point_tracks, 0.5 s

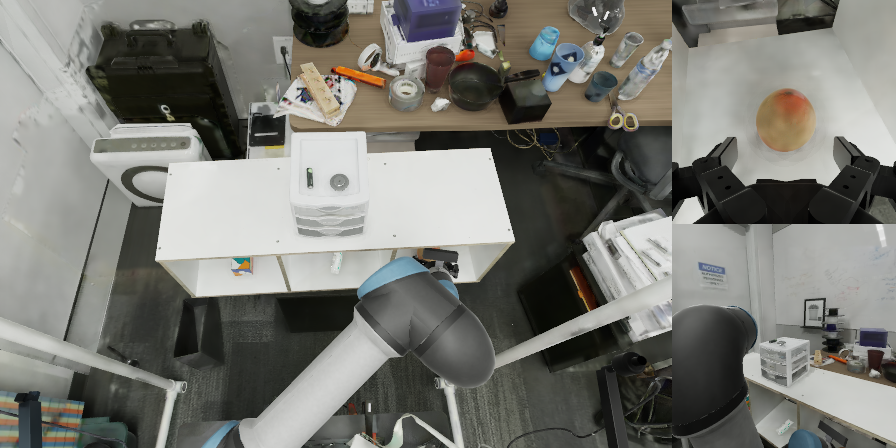R 288 111 1312, 10 -25 96, 99 13 -7, 85. Camera 1303, 0 -45 -89
0: (435.2, 274.4, 1.197)
1: (413.4, 257.9, 1.316)
2: (447.9, 262.6, 1.309)

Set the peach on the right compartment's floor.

0: (435.9, 274.0, 1.194)
1: (414.0, 257.4, 1.314)
2: (448.7, 262.1, 1.305)
